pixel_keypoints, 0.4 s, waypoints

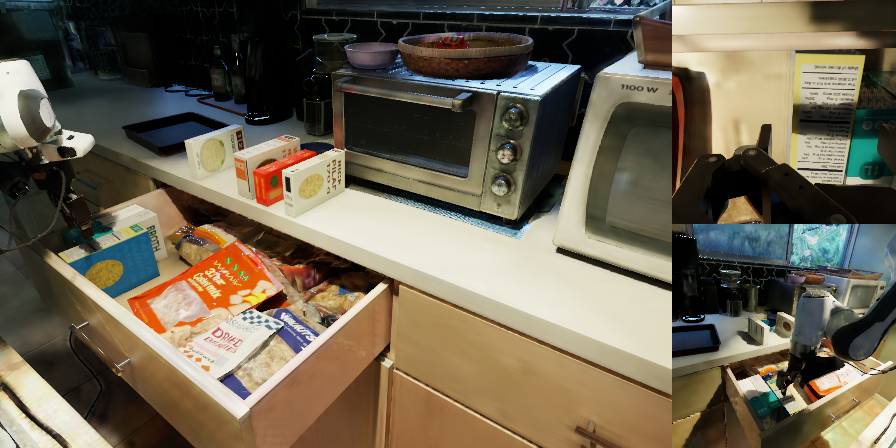R -541 14 938, 8 84 54, -76 -30 58, 78. Camera 673, -3 -87 -49

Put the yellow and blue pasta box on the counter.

R216455513249540511231516513
